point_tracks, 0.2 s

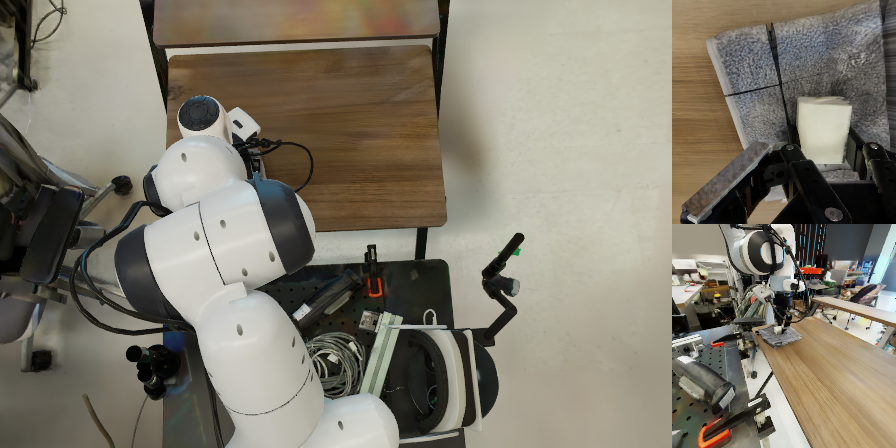R -224 -98 1322, 1 25 97, -100 3 1, 39. Camera 1297, -1 -25 -97
0: (223.3, 160.0, 1.206)
1: (247.3, 179.0, 1.322)
2: (220.6, 179.9, 1.322)

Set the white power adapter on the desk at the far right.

0: (222.8, 159.6, 1.207)
1: (238.1, 178.9, 1.323)
2: (228.9, 179.2, 1.324)
